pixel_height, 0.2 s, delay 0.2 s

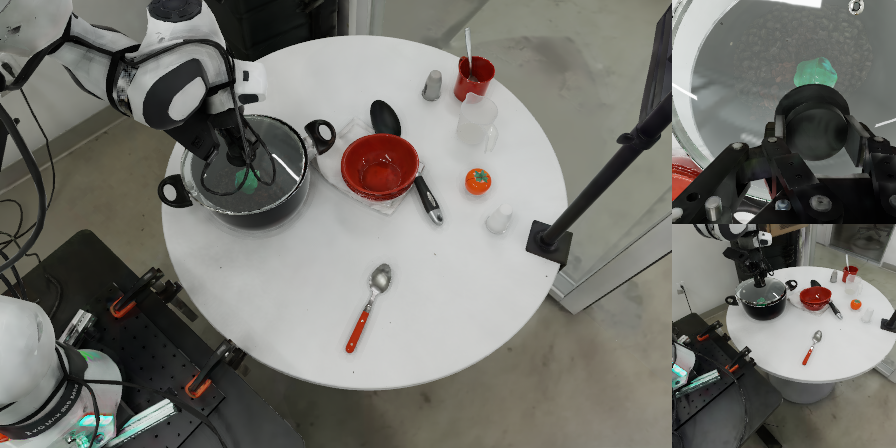R -188 782 555, 7 100 4, -76 3 64, 46. Camera 956, 0 89 45, 100 0 0

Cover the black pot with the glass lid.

R243138186507498497460
